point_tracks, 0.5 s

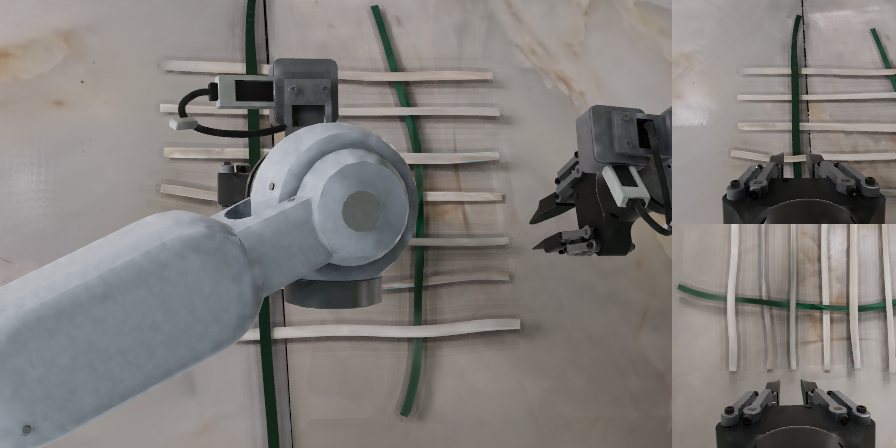R 185 9 900, -33 27 91, -6 -96 26, 24. L -66 -36 858, -21 -9 97, 98 -2 21, 25. Camera 872, 20 -27 -94
0: (616.4, 194.3, 0.791)
1: (542.2, 256.9, 0.894)
2: (536.6, 210.3, 0.905)
10: (281.6, 189.9, 0.741)
11: (285.5, 182.0, 0.863)
12: (233.7, 182.7, 0.853)

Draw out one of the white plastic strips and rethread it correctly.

0: (608.5, 194.1, 0.796)
1: (535.5, 256.0, 0.899)
2: (530.1, 210.2, 0.910)
10: (281.4, 185.8, 0.747)
11: (285.8, 180.4, 0.868)
12: (235.5, 180.6, 0.859)
